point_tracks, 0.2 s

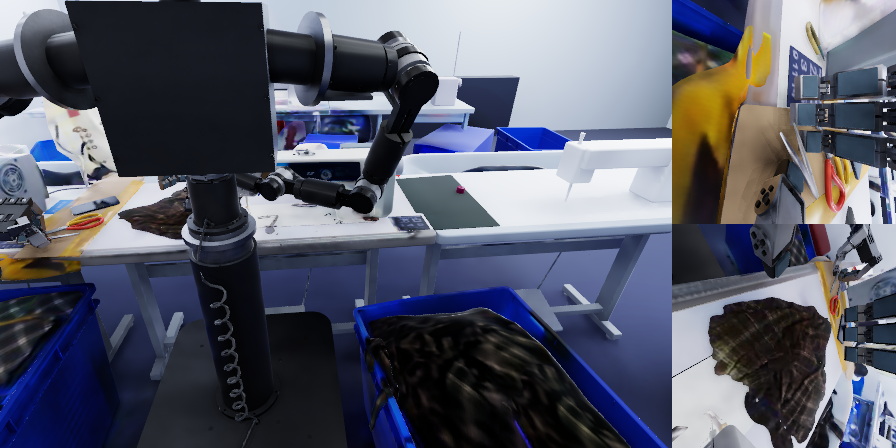R -471 -77 1139, -24 85 46, 47 52 -72, 114, tips -112 -43 143, -160 -172 130, -135 -194 129, -108 -211 121. L -917 52 1142, -1 74 68, -74 -46 49, 10, tips -112 71 126, -93 93 120, -63 101 116, -42 122 111. Camera 621, 0 -87 -49
0: (187.7, 163.7, 1.084)
1: (182.0, 189.8, 1.187)
2: (189.5, 209.9, 1.091)
3: (-0.112, -0.043, 0.143)
4: (-0.160, -0.172, 0.130)
5: (-0.135, -0.194, 0.129)
6: (-0.108, -0.211, 0.121)
10: (21.2, 211.5, 1.060)
11: (41.8, 238.3, 1.149)
12: (45.0, 242.8, 1.134)
13: (-0.112, 0.071, 0.126)
14: (-0.093, 0.093, 0.120)
15: (-0.063, 0.101, 0.116)
16: (-0.042, 0.122, 0.111)

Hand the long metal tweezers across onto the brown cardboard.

0: (187.8, 163.7, 1.084)
1: (182.0, 189.8, 1.187)
2: (189.4, 209.9, 1.091)
5: (-0.135, -0.193, 0.129)
6: (-0.107, -0.211, 0.121)
10: (21.4, 211.9, 1.062)
11: (42.3, 238.8, 1.150)
12: (45.4, 243.1, 1.136)
13: (-0.112, 0.070, 0.127)
14: (-0.094, 0.093, 0.120)
15: (-0.063, 0.102, 0.116)
